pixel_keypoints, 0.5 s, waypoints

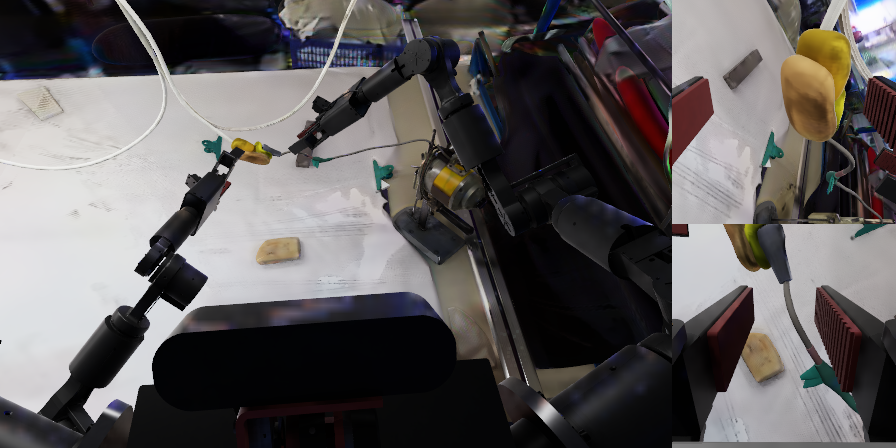R -84 -189 1005, -63 28 72, 36 -72 59, 37. L -237 -134 1007, 19 -54 82, 45 -70 -56, 86. Camera 1054, -1 -63 -78

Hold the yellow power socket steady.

R492340504454388500465362504 L380451499408384495394436498
